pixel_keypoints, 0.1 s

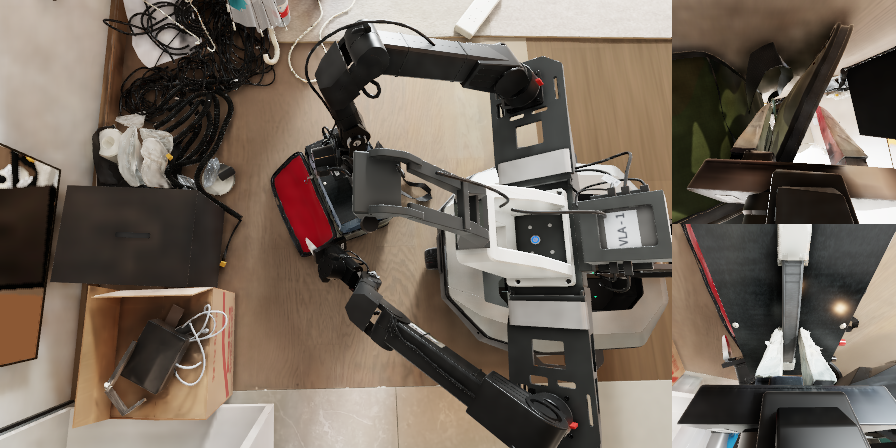R 36 -144 1023, -2 13 99, 91 -40 7, 19. L -56 41 1129, -54 -51 67, -84 38 -39, 60. Camera 1193, 0 -18 -98

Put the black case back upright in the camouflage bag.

R516406513510427512516423511 L503553500470528498494511502
